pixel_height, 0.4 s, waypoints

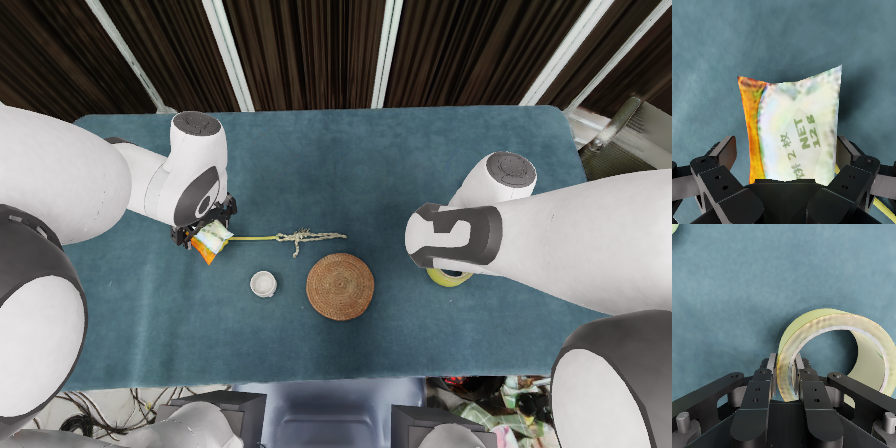R 251 771 262, 0 100 0, 25 0 -97, 14. L -292 765 279, -25 95 -21, 68 33 65, 85. Camera 818, 0 93 37, 100 0 0

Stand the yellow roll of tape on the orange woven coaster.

R430239099500500500486 L199221101508500491499
